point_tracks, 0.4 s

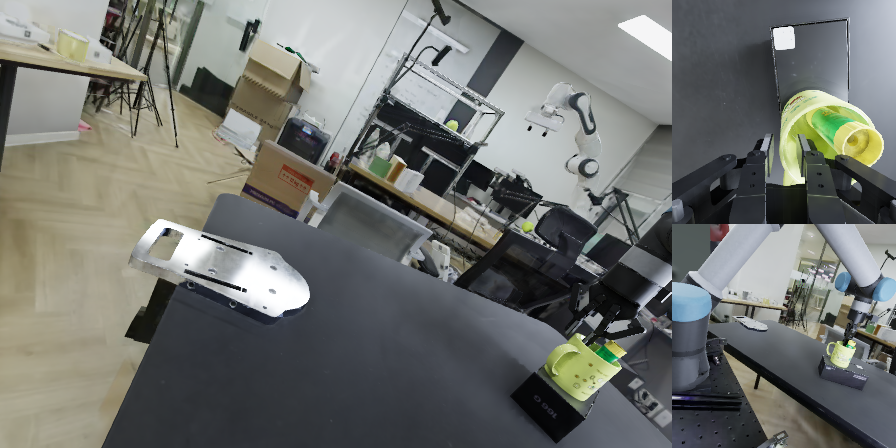R 494 221 667, -48 82 32, 46 54 -70, 22. Camera 339, 48 -82 -33
0: (625.5, 288.4, 0.628)
1: (570.5, 325.4, 0.681)
2: (590.9, 341.5, 0.652)

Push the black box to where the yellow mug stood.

0: (637.2, 277.0, 0.618)
1: (580.4, 315.4, 0.672)
2: (601.6, 331.3, 0.642)
